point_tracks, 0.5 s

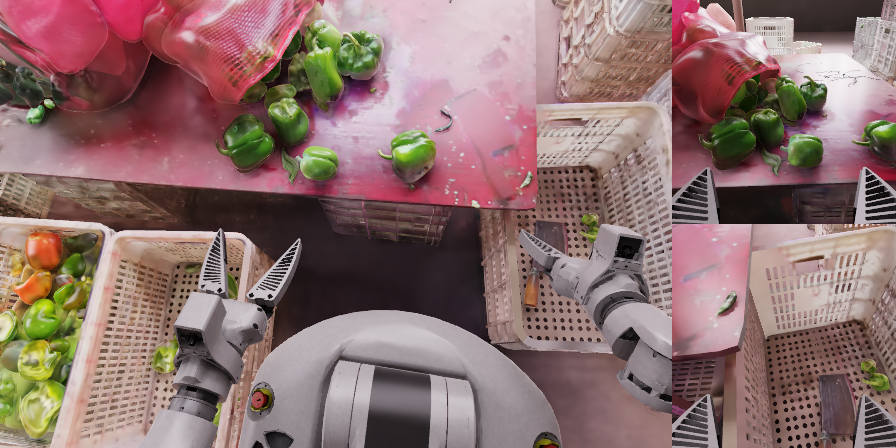R 414 33 756, 15 -36 92, 98 16 -10, 118. L -123 28 648, 20 -76 62, 98 12 -17, 118. Camera 772, -13 -30 -94
0: (585.3, 271.6, 0.646)
1: (520.2, 235.7, 0.763)
2: (597.1, 247.9, 0.750)
10: (232.3, 308.7, 0.574)
11: (300.6, 247.2, 0.637)
12: (218.7, 236.5, 0.660)

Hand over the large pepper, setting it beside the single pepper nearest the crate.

0: (568.7, 222.6, 0.598)
1: (489.1, 195.2, 0.703)
2: (566.9, 193.4, 0.712)
